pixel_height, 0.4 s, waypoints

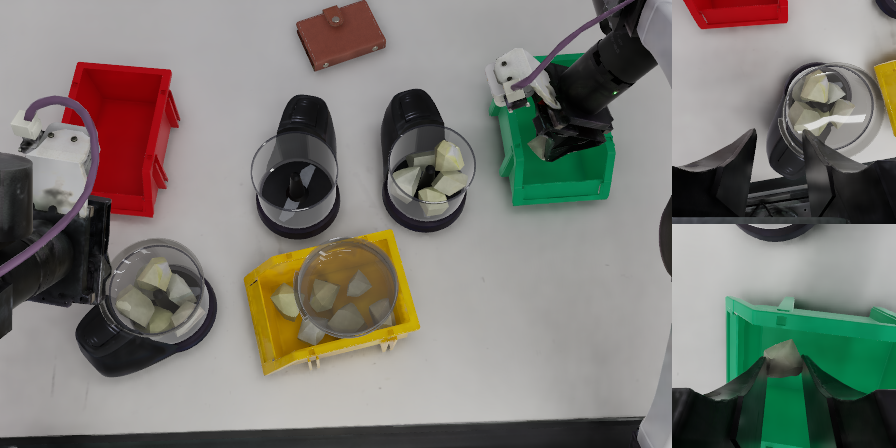R 251 796 411, -49 86 -17, -19 9 98, 30. L -252 696 229, 10 81 57, 99 0 -17, 40. Camera 868, 0 93 36, 100 0 0

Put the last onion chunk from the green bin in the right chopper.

R507123169528487499495 L084260172500500500500
